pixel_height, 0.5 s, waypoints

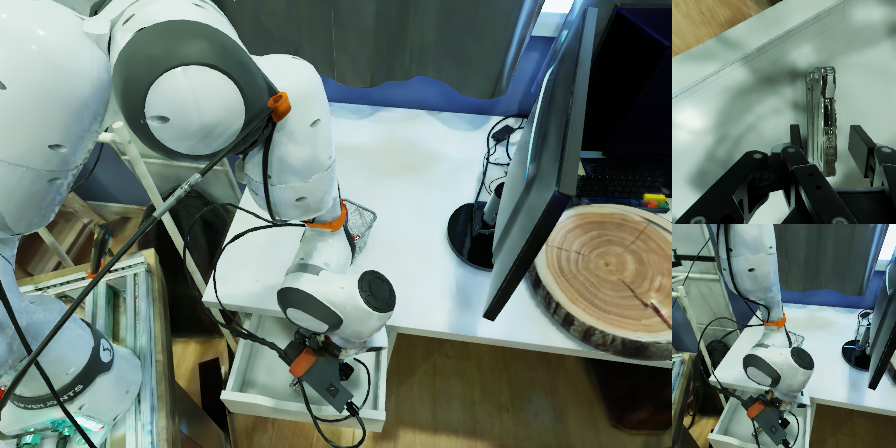R -51 847 292, -33 94 0, -77 -27 58, 40. Camera 764, 0 78 62, 100 0 0

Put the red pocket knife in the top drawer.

R304326076495488499493
